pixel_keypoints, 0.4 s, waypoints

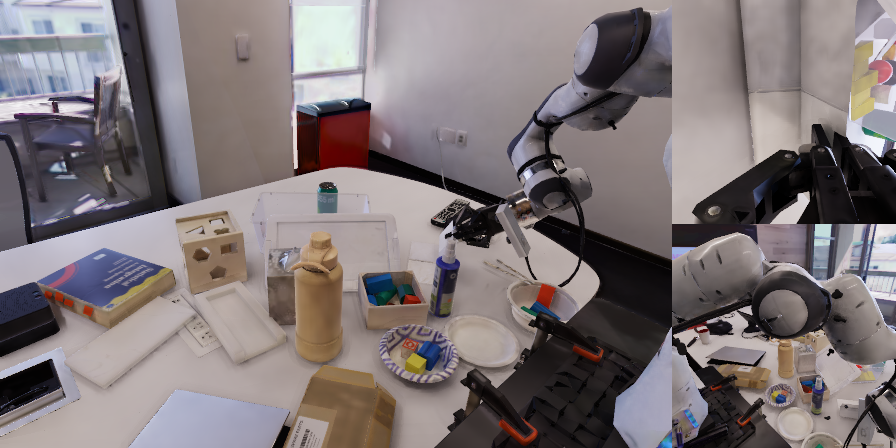R 307 36 1152, -80 40 45, -54 -81 -25, 8. Camera 639, 2 -88 -47

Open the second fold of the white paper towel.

R651492506610523505607515507
